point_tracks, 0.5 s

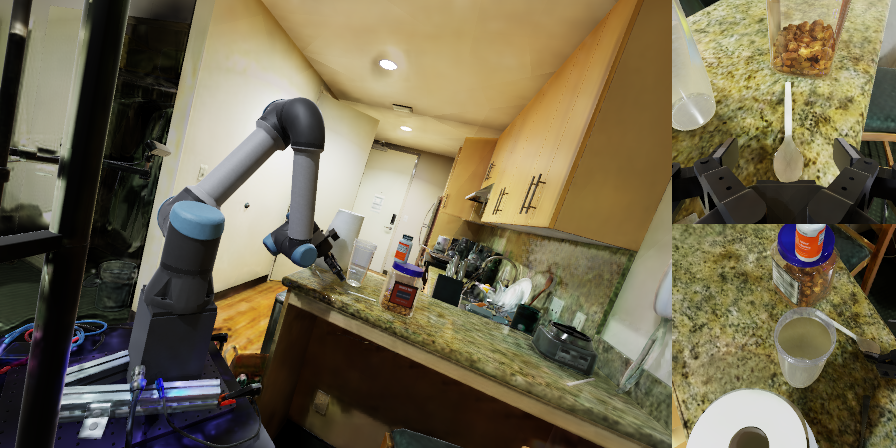R 20 191 1048, 57 80 18, 10 15 -98, 85. Camera 368, 28 -95 -12
0: (323.1, 249.7, 1.027)
1: (339.9, 270.5, 1.100)
2: (343.1, 279.7, 0.997)

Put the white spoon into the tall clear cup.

0: (321.9, 253.3, 1.026)
1: (338.8, 273.9, 1.098)
2: (342.0, 283.4, 0.995)
